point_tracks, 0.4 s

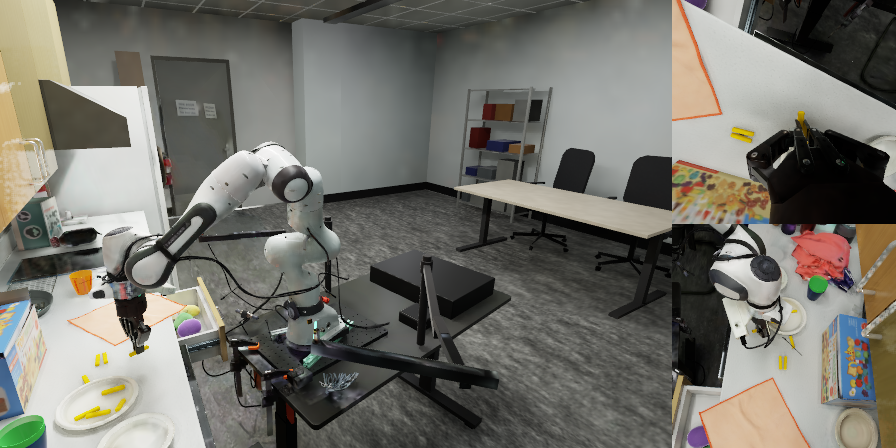R -553 348 1057, 1 96 27, 80 16 -58, 9. Camera 716, 0 -95 -30
0: (132.2, 309.7, 1.025)
1: (136.2, 346.5, 1.066)
2: (141.3, 350.1, 1.049)

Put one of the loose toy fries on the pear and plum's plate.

0: (113.3, 325.1, 0.960)
1: (118.9, 363.7, 1.000)
2: (124.4, 365.6, 0.993)
